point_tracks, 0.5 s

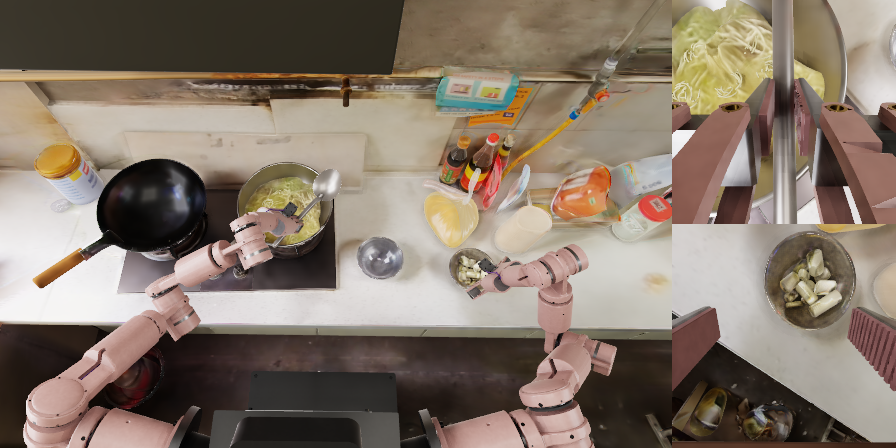R 405 152 1139, 1 16 99, 78 -62 9, 81. L -114 -10 1182, 25 -2 97, 79 58 -19, 12. Camera 1258, 0 -47 -88
0: (498.1, 277.5, 1.020)
1: (467.9, 290.3, 1.134)
2: (494.9, 267.2, 1.144)
10: (281.0, 221.4, 1.066)
11: (301.0, 223.9, 1.179)
12: (292.3, 217.4, 1.185)

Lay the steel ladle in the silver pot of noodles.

0: (498.1, 277.5, 1.021)
1: (467.9, 290.3, 1.134)
2: (494.9, 267.2, 1.144)
10: (258.7, 210.9, 1.069)
11: (276.5, 212.9, 1.186)
12: (270.1, 210.8, 1.189)
